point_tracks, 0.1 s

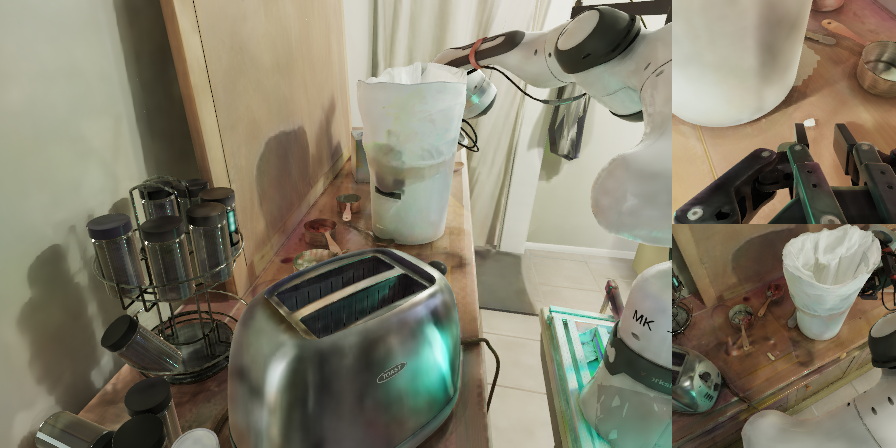R 170 -100 1063, -50 82 -28, -76 -27 59, 25. Camera 426, -2 -90 -43
0: (424.8, 147.5, 1.096)
1: (411.4, 186.0, 1.050)
2: (396.0, 182.2, 1.076)

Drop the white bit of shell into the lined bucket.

0: (421.7, 153.2, 1.089)
1: (408.2, 192.4, 1.043)
2: (392.9, 188.5, 1.069)
